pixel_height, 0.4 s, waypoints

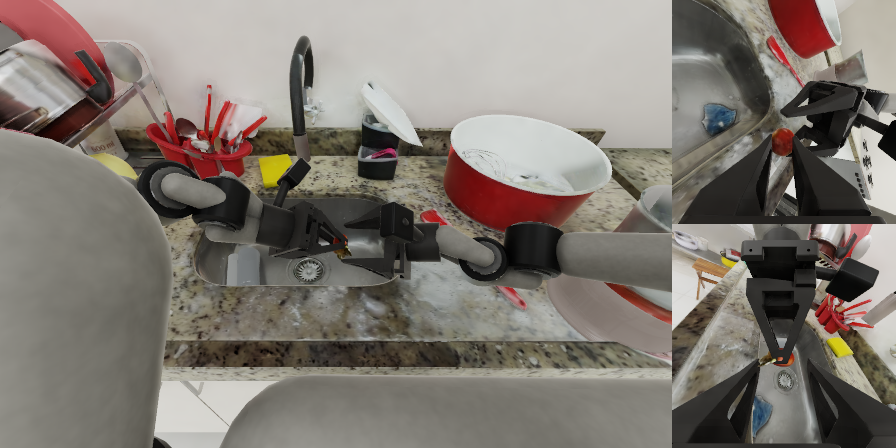R 25 362 317, -93 29 23, 8 -45 89, 56. L 3 361 315, 82 54 19, 57 -71 -42, 22. Base. Camera 476, 0 71 71, 100 0 0

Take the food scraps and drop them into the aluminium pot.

R339244109499500500501 L337243116500500500495 B500500500
